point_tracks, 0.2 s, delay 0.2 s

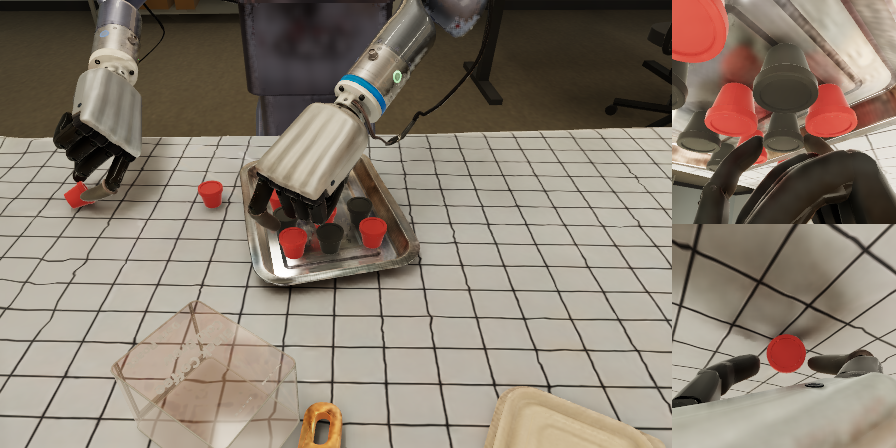R -320 -48 602, -46 83 31, 51 54 -67, 38, tips 0 94 120, -10 128 143, -23 81 103, -33 82 79, -50 83 72. L -59 -11 556, -53 43 74, -52 52 -68, 31, tips 16 92 118, 37 118 140, 35 78 87, 45 82 71, 57 85 57. Camera 362, 1 -79 -62
0: (111.5, 98.8, 0.565)
1: (78.0, 175.1, 0.621)
2: (85.2, 197.2, 0.583)
3: (0.000, 0.094, 0.120)
4: (-0.010, 0.128, 0.143)
5: (-0.023, 0.081, 0.103)
6: (-0.033, 0.082, 0.079)
7: (-0.050, 0.083, 0.072)
10: (339.9, 160.0, 0.468)
11: (271.7, 225.7, 0.539)
12: (297.6, 203.3, 0.574)
13: (0.016, 0.092, 0.118)
14: (0.037, 0.118, 0.140)
15: (0.035, 0.078, 0.087)
16: (0.045, 0.082, 0.071)
17: (0.057, 0.085, 0.057)

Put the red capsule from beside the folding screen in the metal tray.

0: (114.9, 106.4, 0.571)
1: (83.0, 186.4, 0.618)
2: (86.9, 198.1, 0.598)
3: (0.001, 0.096, 0.117)
4: (-0.010, 0.124, 0.143)
10: (347.3, 137.0, 0.454)
11: (273.9, 209.5, 0.523)
12: (304.7, 183.9, 0.563)
13: (0.016, 0.092, 0.120)
14: (0.037, 0.119, 0.141)
